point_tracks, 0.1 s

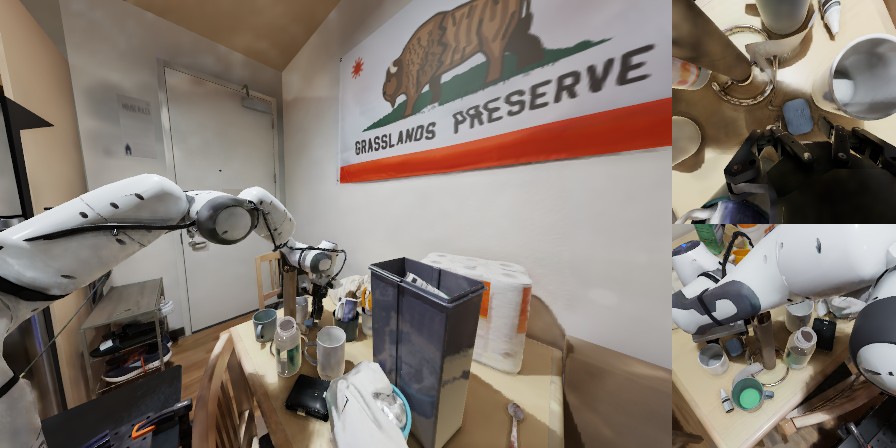R -96 415 805, -22 98 0, -22 -5 98, 69. Camera 530, 0 -99 -12
0: (319.7, 293.5, 0.804)
1: (314.6, 326.9, 0.761)
2: (312.5, 315.4, 0.848)

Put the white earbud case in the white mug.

0: (319.7, 293.5, 0.804)
1: (314.1, 324.1, 0.781)
2: (312.9, 317.7, 0.829)
